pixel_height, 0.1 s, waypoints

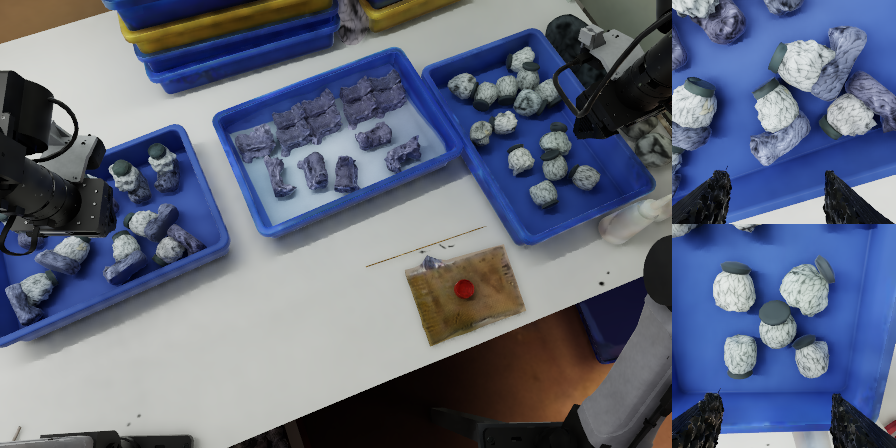R 380 535 352, 2 99 12, 91 -6 41, 56. L -334 553 205, -6 99 11, 100 6 1, 47. Camera 702, 0 94 35, 100 0 0

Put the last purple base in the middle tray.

R597123167499500500499 L066244164491503494501
